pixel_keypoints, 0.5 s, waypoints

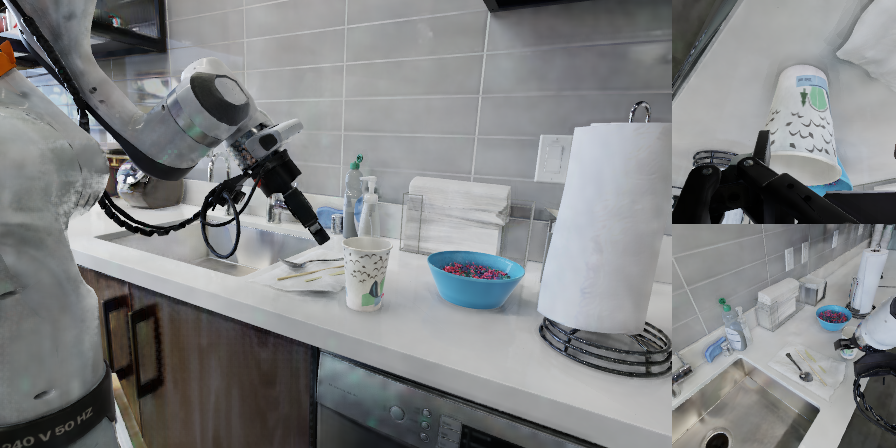R -23 27 683, 57 81 16, -14 -10 99, 88. Camera 294, 3 -98 -22

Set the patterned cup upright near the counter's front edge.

R438484529487557507494535506
